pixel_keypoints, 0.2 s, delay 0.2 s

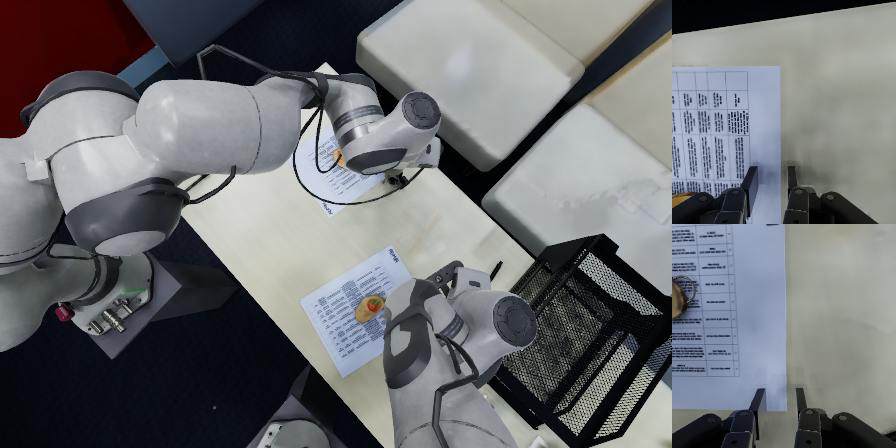R 242 214 793, -3 21 98, 85 -50 13, 28. L 127 -132 874, -2 16 99, 60 79 -11, 29. Camera 852, 0 -19 -98

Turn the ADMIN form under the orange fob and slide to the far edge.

R616635500591637501605623499 L555405508551437507542419506
